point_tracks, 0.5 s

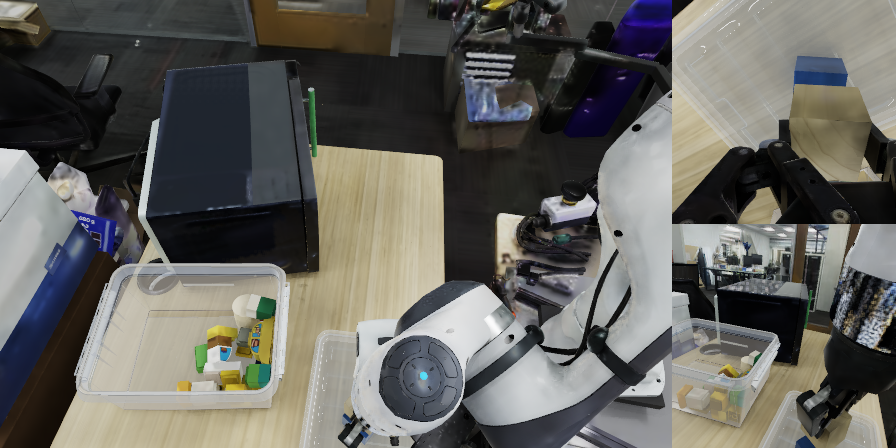R 52 276 680, -6 43 90, -65 67 -36, 53. Camera 849, 0 -60 -80
0: (381.7, 399.4, 0.572)
1: (384.8, 386.2, 0.693)
2: (354.9, 425.6, 0.667)

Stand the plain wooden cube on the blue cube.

0: (378.7, 405.3, 0.596)
1: (374.1, 400.8, 0.711)
2: (360.9, 417.5, 0.699)
